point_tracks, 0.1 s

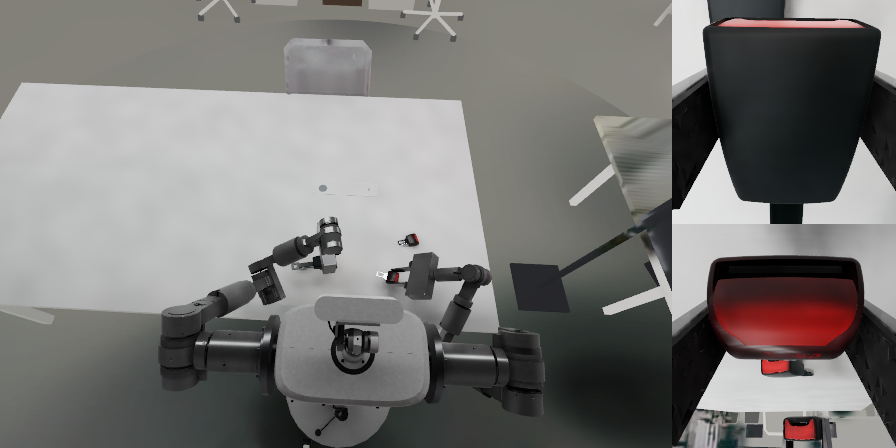R 223 207 1355, -67 15 72, -29 84 -45, 50. L -44 144 1342, -7 46 88, 16 88 -45, 50. Camera 1359, 1 -47 -88
0: (419.6, 276.0, 1.268)
1: (395.4, 269.3, 1.371)
2: (391.5, 285.7, 1.339)
10: (326.0, 249.0, 1.236)
11: (325.9, 270.0, 1.326)
12: (323.3, 253.1, 1.357)

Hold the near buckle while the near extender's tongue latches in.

0: (419.6, 276.0, 1.268)
1: (395.2, 270.2, 1.369)
2: (391.7, 284.8, 1.341)
10: (325.2, 245.6, 1.252)
11: (325.3, 265.3, 1.344)
12: (323.1, 251.5, 1.371)
